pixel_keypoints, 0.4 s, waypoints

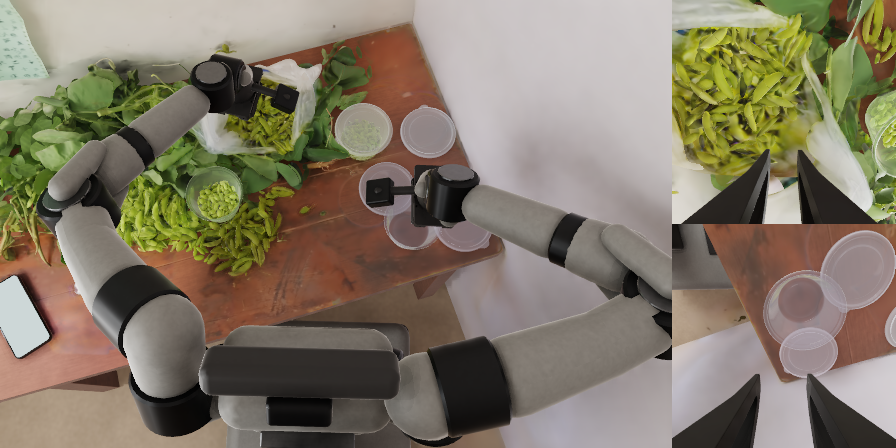R 158 -19 1031, 0 30 95, 4 -95 30, 33. L -178 -220 1165, -2 29 96, -23 93 -28, 20. Camera 1186, 1 -29 -96

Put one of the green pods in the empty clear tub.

R602449500590508500590461501 L405276510411339508418310509
